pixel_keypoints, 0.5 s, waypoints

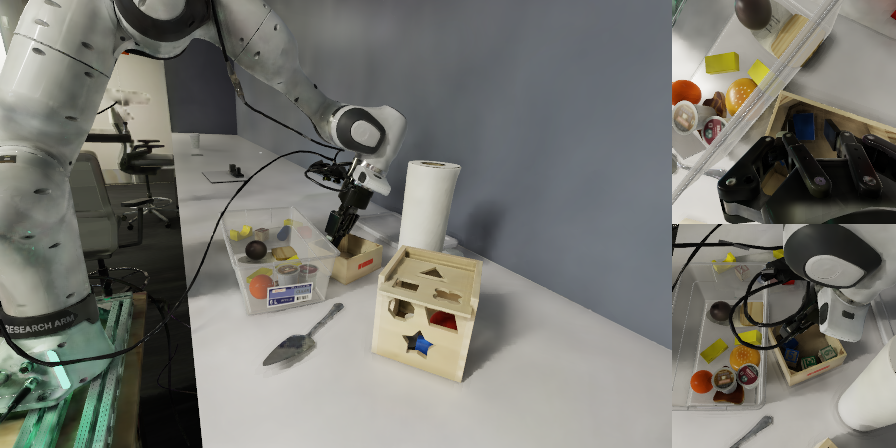R -11 52 817, -42 89 20, 38 -2 92, 41. Camera 374, 5 -94 -33

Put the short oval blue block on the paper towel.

R514484503488550498499545507
